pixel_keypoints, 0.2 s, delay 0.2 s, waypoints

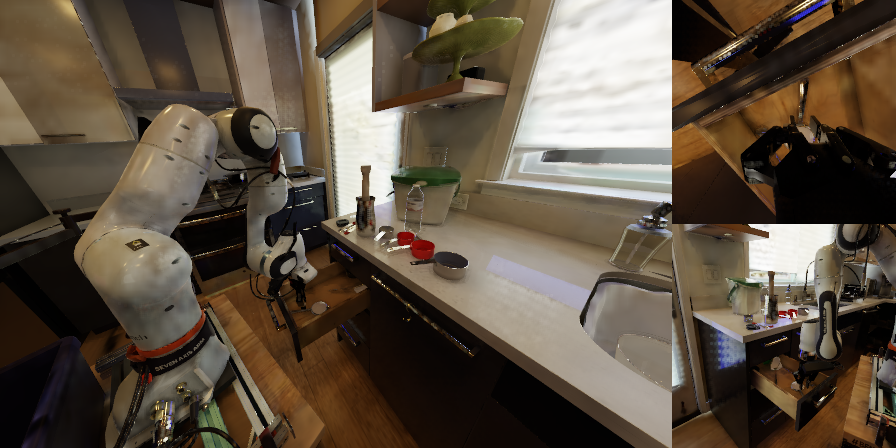R -141 343 809, 7 91 40, -10 -40 91, 32. Camera 379, -7 -91 -41

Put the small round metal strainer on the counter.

R466595526469635518470618531
